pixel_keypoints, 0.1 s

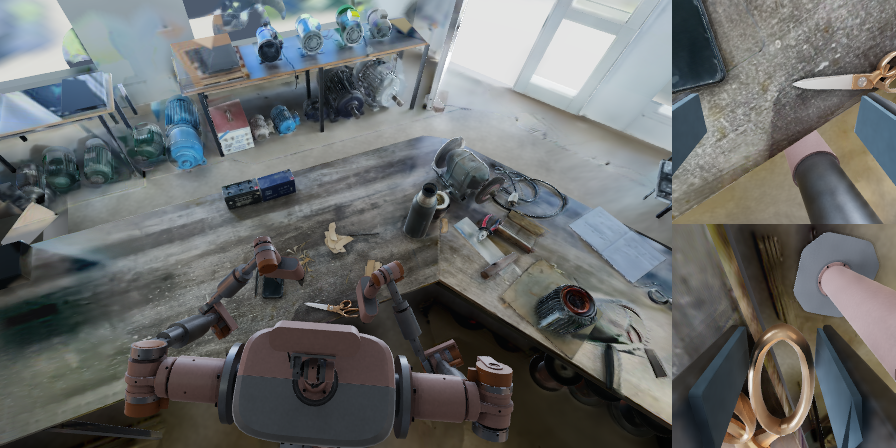R 92 334 1414, -14 55 82, 12 83 -54, 32. L -163 203 1310, 17 51 85, 97 7 -24, 78. Camera 1388, 1 -54 -84

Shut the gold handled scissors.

R530612500523617503525643497 L444564500468587499441583501
